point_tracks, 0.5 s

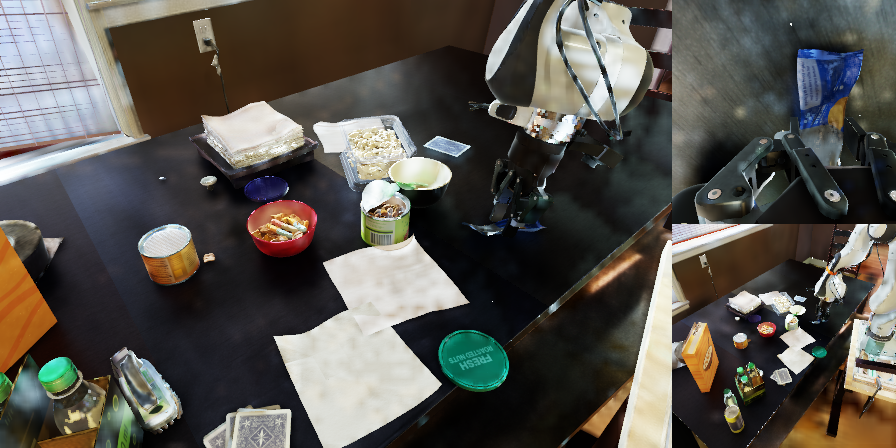R 290 -2 761, -16 82 54, 14 56 -81, 44. Camera 493, -4 -79 -61
0: (531.8, 160.1, 0.696)
1: (495.9, 212.9, 0.787)
2: (512.7, 233.7, 0.735)

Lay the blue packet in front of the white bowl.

0: (532.7, 157.7, 0.701)
1: (500.8, 214.5, 0.780)
2: (507.1, 222.8, 0.761)
